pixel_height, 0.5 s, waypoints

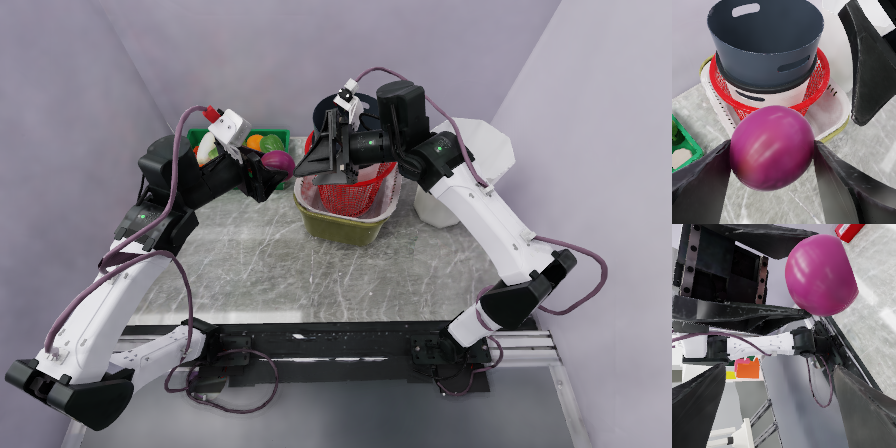R -40 442 376, -95 29 13, 31 83 46, 89. L -118 465 416, 70 12 71, 72 -4 -70, 64. Camera 864, 2 86 51, 100 -2 0

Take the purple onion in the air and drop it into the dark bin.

R310172422500500500501 L269169417520506498460
